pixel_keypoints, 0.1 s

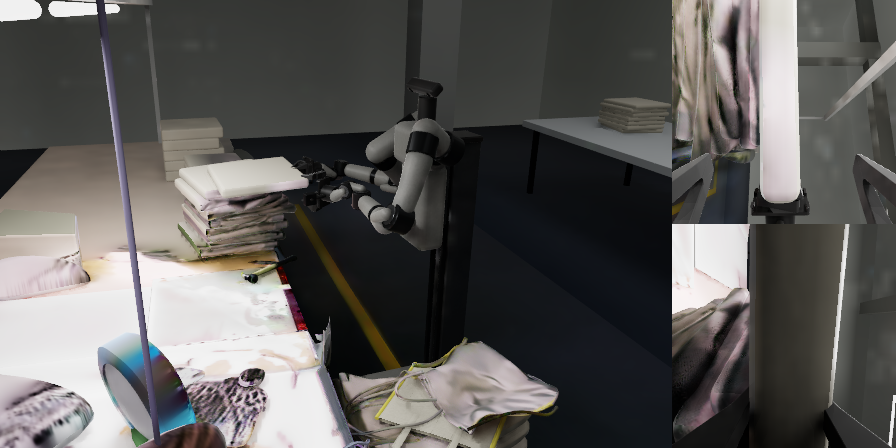R -180 -198 2333, -81 21 -54, 0 -94 -35, 31. L -113 -129 2127, -82 -20 53, 0 -94 -35, 89. Camera 942, 0 -94 -34

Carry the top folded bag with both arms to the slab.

R481419498455433497456419499 L495455501468428503468464500
